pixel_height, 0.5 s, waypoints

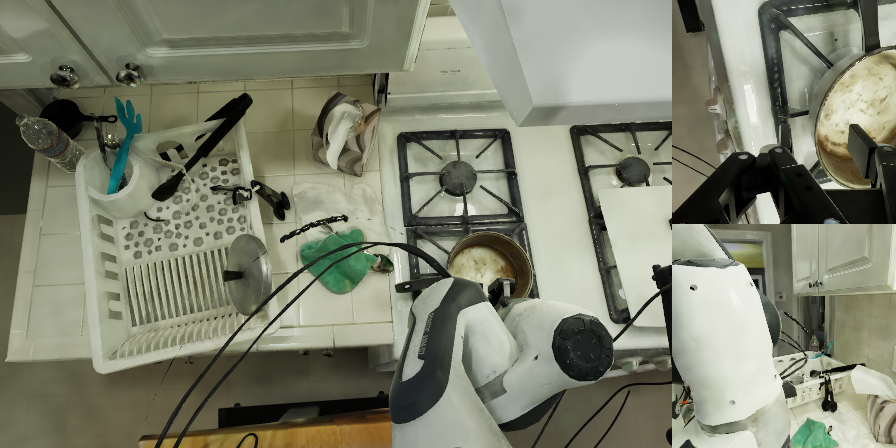R 267 834 70, 3 99 17, 8 -17 98, 47. Camera 975, 0 96 28, 100 0 0

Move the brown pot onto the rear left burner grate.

R490312112504517501499
